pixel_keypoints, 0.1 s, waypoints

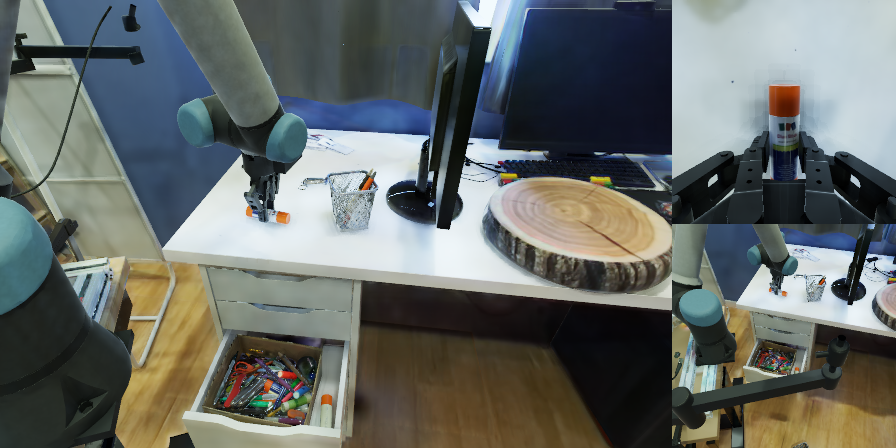R -162 -30 855, -1 82 57, -31 54 -78, 26. Camera 490, 1 -82 -57

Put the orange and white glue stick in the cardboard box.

R426410500433476488430483512
